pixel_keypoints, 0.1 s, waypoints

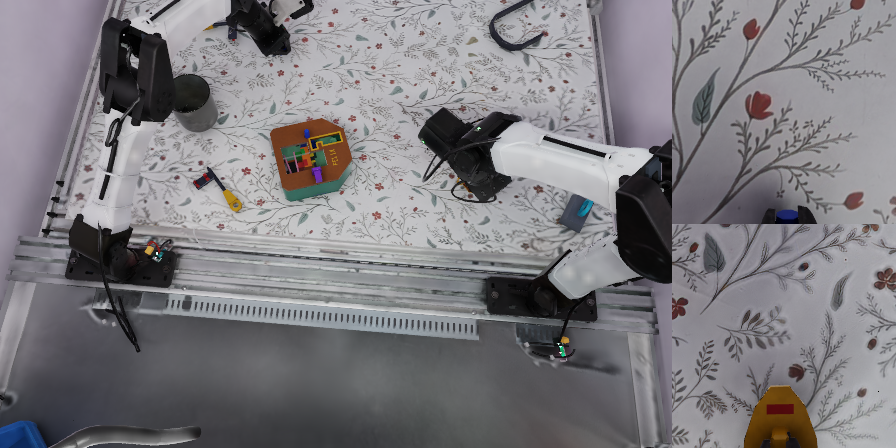R 286 -96 868, 39 -1 92, 57 79 -23, 7. L -116 -395 998, 39 11 92, 51 80 -31, 10. Camera 854, 1 -31 -95

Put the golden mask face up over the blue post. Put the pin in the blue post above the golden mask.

R626400478626407483634418485 L412179444449223450445213446
